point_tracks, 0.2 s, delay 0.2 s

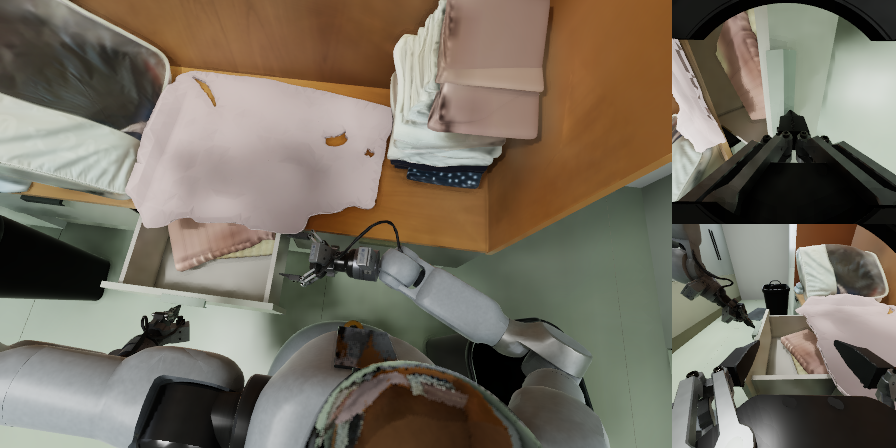R -134 79 877, -96 -8 27, 17 -94 30, 98. L -452 238 985, 1 -30 95, -11 95 30, 0. Camera 1280, 0 -30 -95
0: (328.3, 260.2, 0.845)
1: (278.6, 277.7, 0.859)
2: (288.3, 233.1, 0.895)
10: (157.6, 332.0, 0.870)
11: (178.8, 310.0, 0.988)
12: (178.6, 303.9, 0.982)

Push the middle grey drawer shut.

0: (328.4, 260.3, 0.845)
1: (278.6, 277.8, 0.859)
2: (288.4, 233.0, 0.895)
10: (163.7, 313.6, 0.890)
11: (183.4, 291.5, 1.005)
12: (183.0, 285.6, 0.997)
